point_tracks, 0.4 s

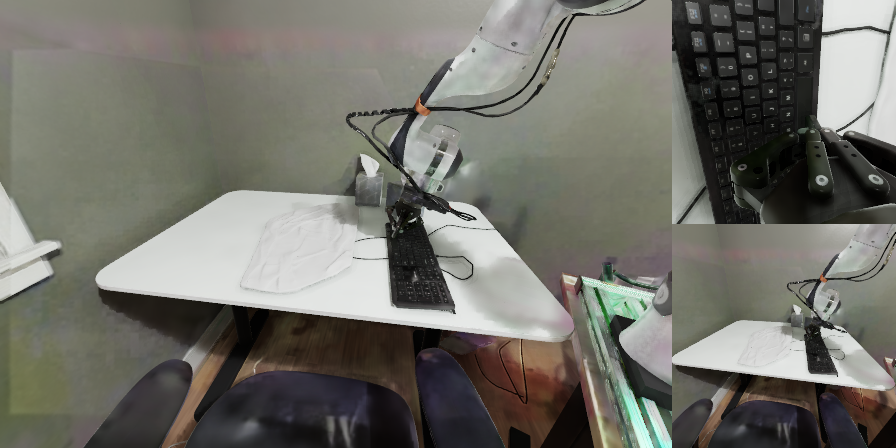R 190 34 881, -33 85 40, -93 -35 -2, 0. Camera 440, 1 -91 -42
0: (411.3, 201.7, 0.832)
1: (397.7, 235.6, 0.881)
2: (392.0, 233.5, 0.880)

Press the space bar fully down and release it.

0: (411.0, 205.1, 0.837)
1: (396.9, 238.0, 0.889)
2: (391.2, 235.7, 0.888)
